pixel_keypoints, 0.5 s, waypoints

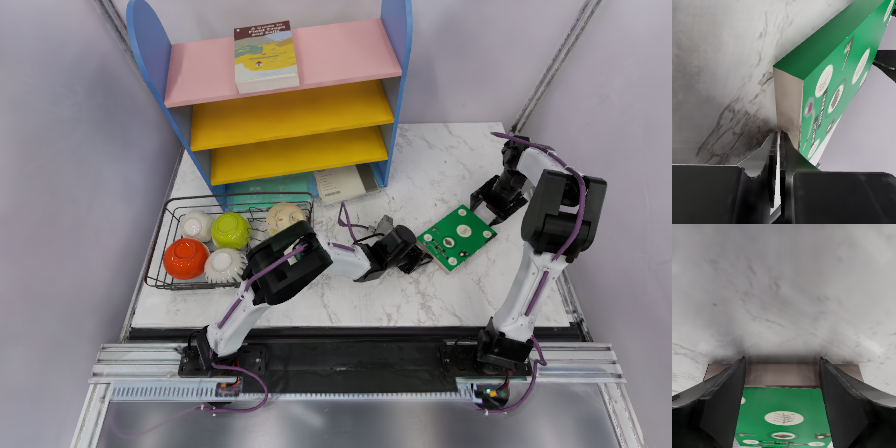R 425 -23 967, 7 46 88, 59 69 -41, 59. L 249 91 916, 68 -11 73, 47 -70 -54, 2. Camera 859, -3 -50 -87

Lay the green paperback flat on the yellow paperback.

R658457503632478503655508497 L572553482600531474593544485
